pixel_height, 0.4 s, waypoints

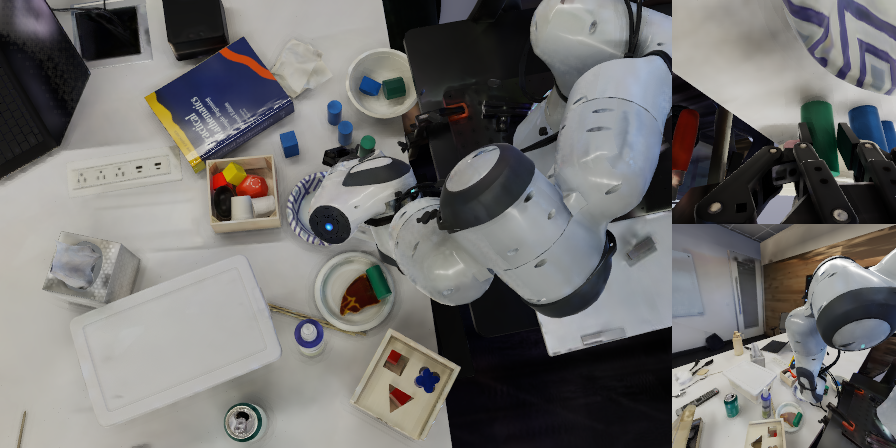R 58 1337 528, 20 75 63, -95 -1 30, 28. Camera 1379, 0 96 28, 100 0 0

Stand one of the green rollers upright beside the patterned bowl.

R364154050498502500472
